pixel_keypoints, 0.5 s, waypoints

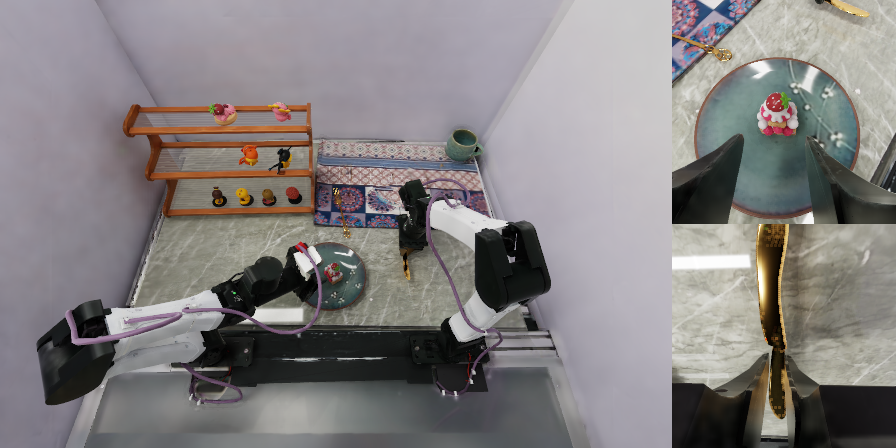R 210 78 914, -4 35 94, 100 4 2, 15. L -46 121 785, 77 -28 58, 56 74 -38, 54. Camera 859, 2 -52 -86

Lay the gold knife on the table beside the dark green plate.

R563550450550562459558561458 L442597500491588498474551502
